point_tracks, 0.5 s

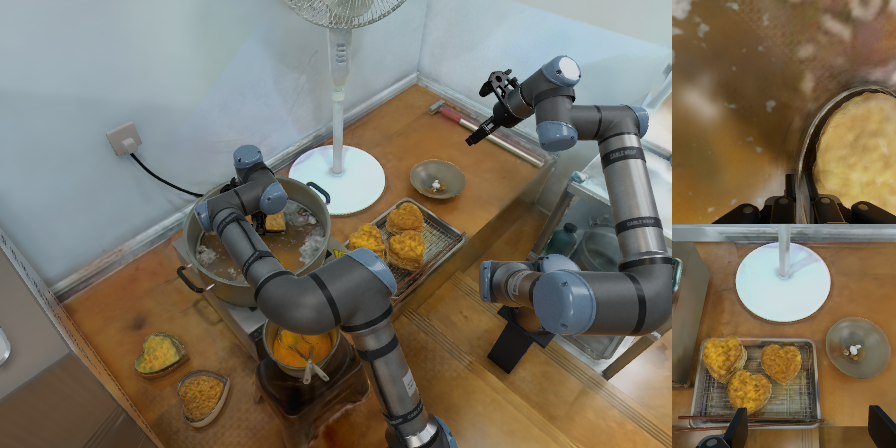R 386 -243 1282, -32 26 91, 72 -56 42, 87. L -228 20 1449, 0 63 78, 12 -77 63, 10. Camera 1390, 0 -63 -78
0: (505.9, 113.9, 1.173)
1: (465.5, 144.5, 1.260)
2: (488.8, 125.7, 1.304)
10: (256.9, 204.9, 1.356)
11: (263.1, 226.8, 1.459)
12: (260.9, 234.5, 1.440)

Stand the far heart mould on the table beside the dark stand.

0: (505.9, 114.0, 1.173)
1: (465.5, 144.5, 1.260)
2: (488.8, 125.7, 1.305)
10: (257.3, 206.7, 1.362)
11: (263.5, 228.3, 1.465)
12: (261.2, 236.1, 1.446)
